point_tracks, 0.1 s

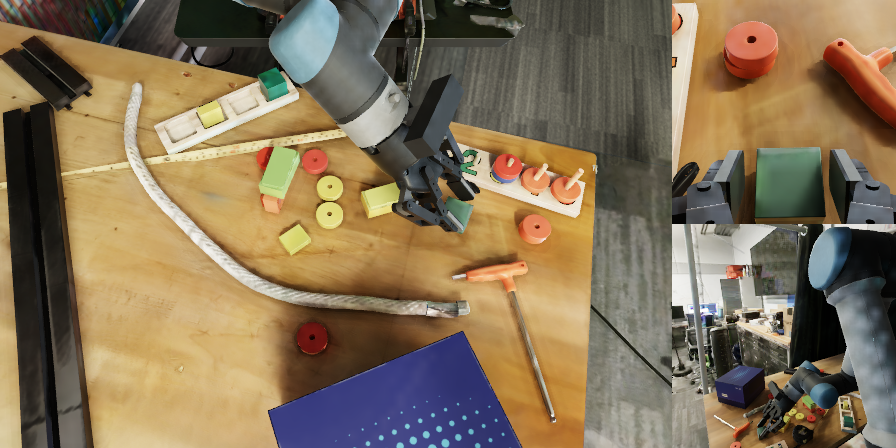R 154 -23 601, 65 58 48, -42 81 -41, 42. Camera 559, 0 -45 -89
0: (400.9, 143.7, 0.543)
1: (463.4, 187.2, 0.613)
2: (448.4, 225.7, 0.588)

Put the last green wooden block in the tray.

0: (400.2, 128.2, 0.519)
1: (460.3, 187.9, 0.581)
2: (454.8, 201.7, 0.572)
